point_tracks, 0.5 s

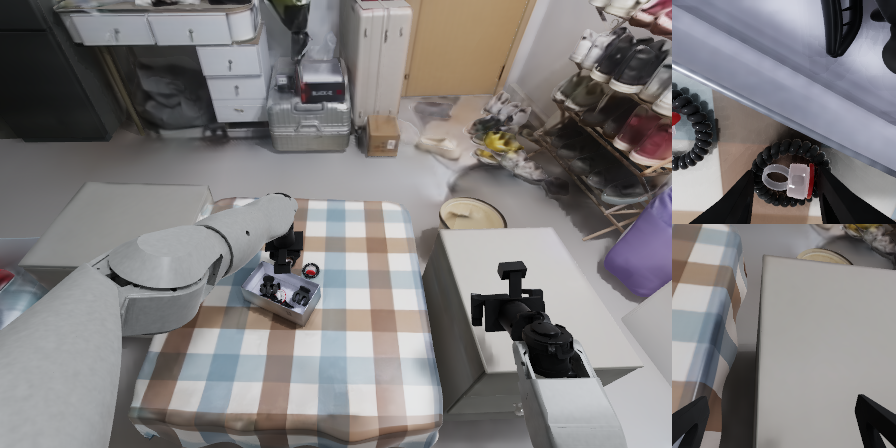R 346 157 720, 8 -19 98, 99 -9 -10, 89. L -144 107 980, -2 68 73, -100 3 -5, 39. Base. Camera 816, 2 -68 -73
0: (520.8, 322.9, 0.603)
1: (469.3, 297.9, 0.726)
2: (521.6, 294.3, 0.715)
10: (283.3, 233.3, 0.893)
11: (277.3, 260.5, 0.979)
12: (297.3, 259.8, 0.982)
base: (0.000, 0.000, 0.000)

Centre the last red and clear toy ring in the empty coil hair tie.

0: (520.8, 323.0, 0.603)
1: (469.3, 298.0, 0.726)
2: (521.6, 294.3, 0.715)
10: (284.9, 222.1, 0.857)
11: (278.5, 251.4, 0.943)
12: (299.3, 250.8, 0.946)
